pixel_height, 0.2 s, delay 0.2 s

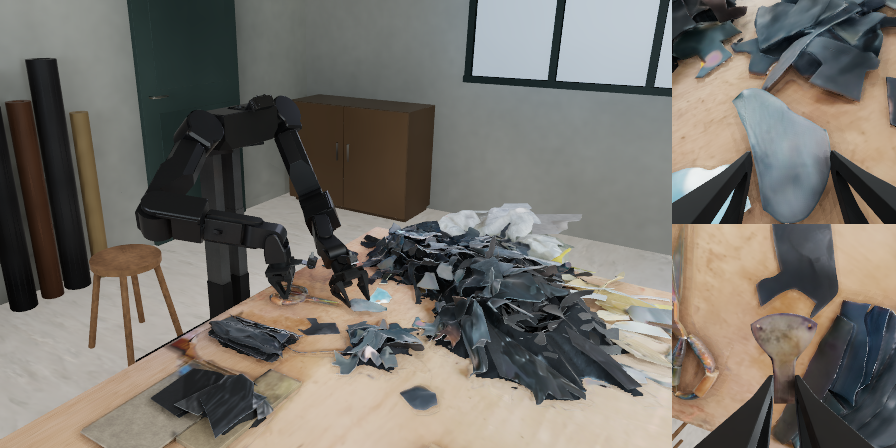R -140 745 1476, 14 99 -1, -10 0 -99, 17. L 65 805 1553, 42 61 -68, -88 10 -46, 61. Camera 835, 0 34 94, 100 0 0

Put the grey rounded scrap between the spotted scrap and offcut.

R286294090500500500495 L353304019500501504495
